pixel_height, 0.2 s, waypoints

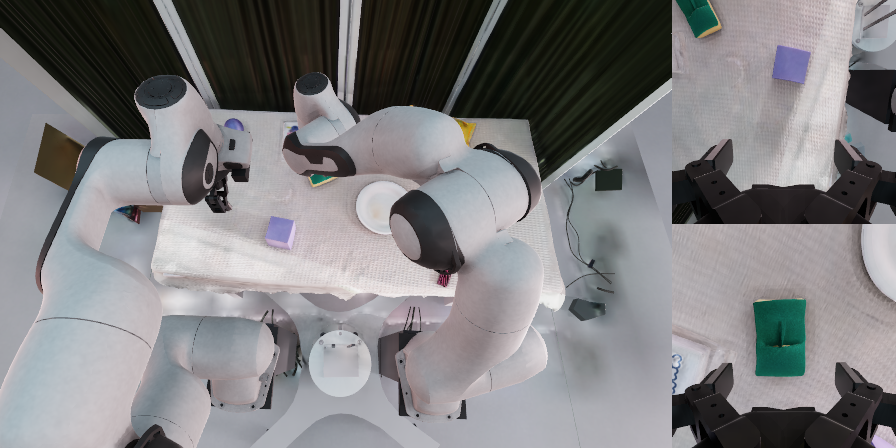R -41 957 531, 2 100 -1, 42 -1 -91, 85. L -231 743 345, 2 100 2, -2 2 -100, 85. Camera 1060, 1 94 33, 100 -1 0

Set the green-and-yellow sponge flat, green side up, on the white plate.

R323166061500499501500
